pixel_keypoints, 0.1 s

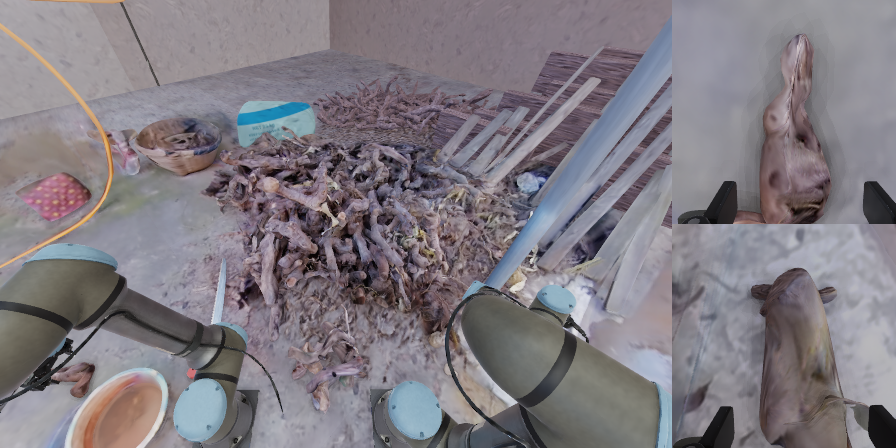R 640 406 866, 24 70 68, 32 60 -73, 87. L -911 484 850, -9 68 73, -6 -74 67, 82. Camera 1073, 0 -70 -71

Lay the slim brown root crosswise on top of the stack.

R696655500672654504701702495 L211705530246698522229743532
